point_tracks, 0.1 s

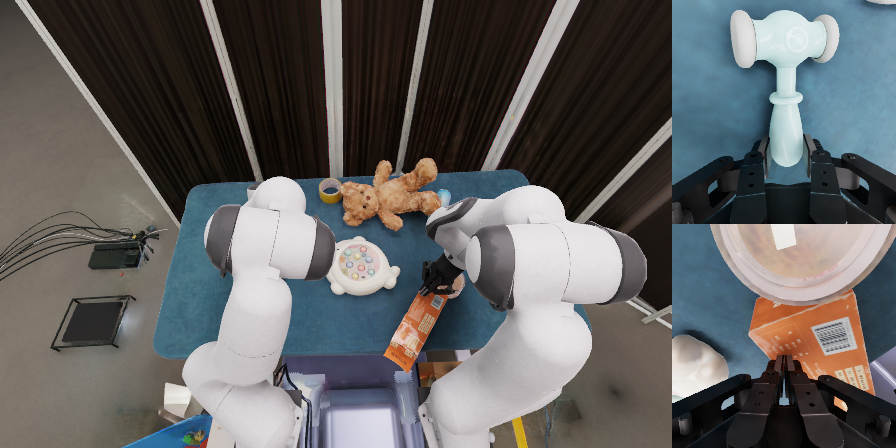R 279 208 1096, -44 70 56, 49 71 -50, 3. L -187 158 1196, 10 82 56, 52 44 -73, 28. Camera 1102, -3 -56 -83
0: (449.1, 266.3, 1.029)
1: (423.1, 287.8, 1.102)
2: (427.6, 293.6, 1.091)
10: (274.1, 242.6, 1.128)
11: (284.0, 274.3, 1.178)
12: (278.4, 266.7, 1.213)

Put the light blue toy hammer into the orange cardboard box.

0: (449.0, 266.3, 1.029)
1: (423.1, 287.8, 1.102)
2: (427.6, 293.6, 1.091)
10: (274.0, 242.7, 1.127)
11: (282.3, 272.2, 1.187)
12: (279.9, 269.0, 1.202)
